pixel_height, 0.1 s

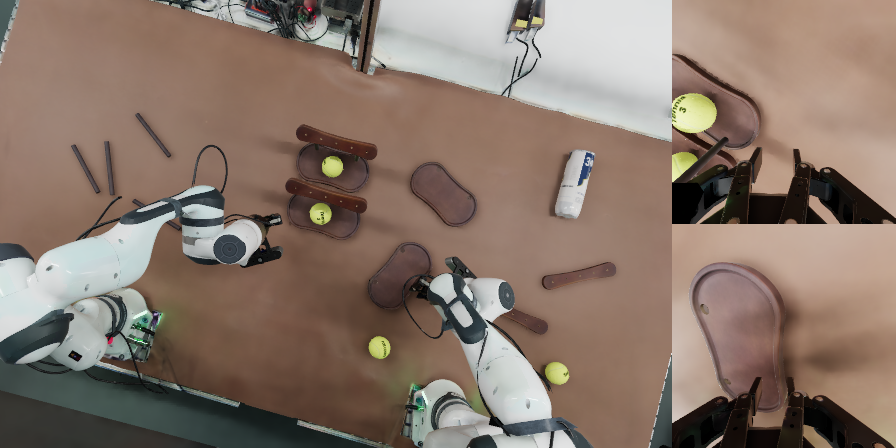R 263 1385 -137, -47 88 -6, 71 34 -62, 30. L -207 1321 90, 9 96 26, -96 15 -24, 37. Camera 1436, 1 100 6, 100 -1 0

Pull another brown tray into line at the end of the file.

R416289032499499496501 L235220125497473497499
